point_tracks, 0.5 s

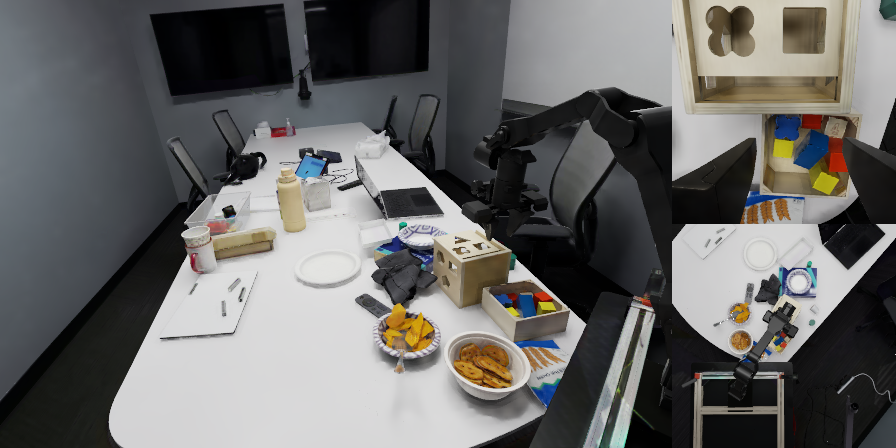R 390 24 830, 7 87 48, 97 -18 18, 51. Camera 602, -10 -91 -41
0: (508.4, 187.6, 0.772)
1: (486.8, 236.9, 0.823)
2: (512.9, 231.3, 0.836)

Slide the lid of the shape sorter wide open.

0: (495.8, 195.1, 0.808)
1: (478.8, 243.9, 0.850)
2: (504.0, 238.4, 0.863)
